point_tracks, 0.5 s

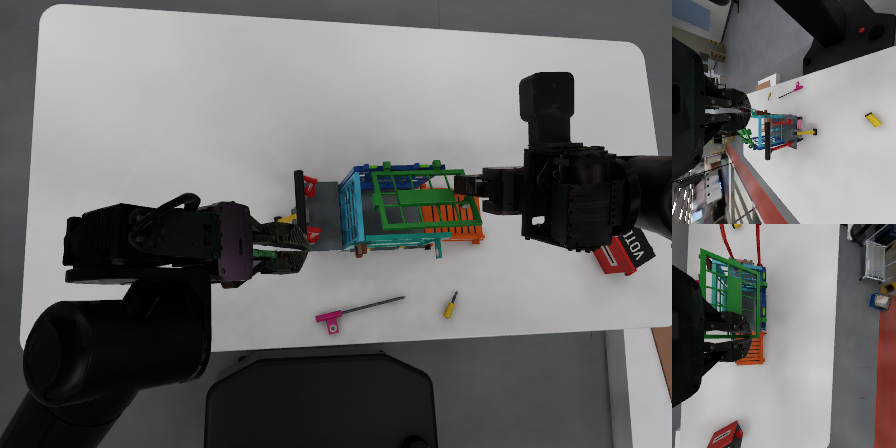R 194 -61 712, -18 -15 97, 98 -6 17, 7. L -42 33 609, 57 8 82, -6 -99 15, 0. Camera 843, 18 -16 -97
0: (510.3, 188.8, 0.595)
1: (458.8, 182.9, 0.710)
2: (475.9, 182.1, 0.714)
10: (231.9, 245.2, 0.511)
11: (302.4, 242.0, 0.611)
12: (303.2, 257.8, 0.608)

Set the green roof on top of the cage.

0: (499.6, 190.2, 0.596)
1: (452.1, 184.3, 0.711)
2: (464.9, 183.8, 0.715)
10: (232.1, 245.0, 0.511)
11: (302.5, 241.9, 0.611)
12: (303.4, 257.7, 0.608)
